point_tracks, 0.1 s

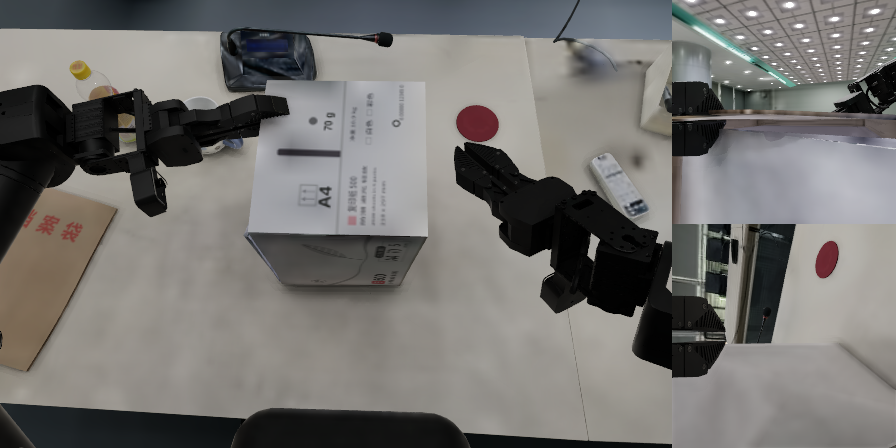R 184 -95 626, -36 -59 72, -90 42 -11, 10. L -78 -156 611, 97 -24 3, 5 32 94, 4. Camera 848, -3 -34 -94
0: (523.1, 204.0, 0.539)
1: (475.9, 152.1, 0.627)
2: (457.4, 160.6, 0.624)
10: (193.6, 130.7, 0.607)
11: (280.9, 115.5, 0.623)
12: (277.9, 105.6, 0.600)

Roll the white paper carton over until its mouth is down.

0: (507.0, 203.8, 0.542)
1: (458.9, 153.8, 0.630)
2: (446.5, 159.4, 0.627)
10: (196.0, 133.0, 0.612)
11: (282.5, 117.8, 0.626)
12: (280.3, 109.7, 0.607)
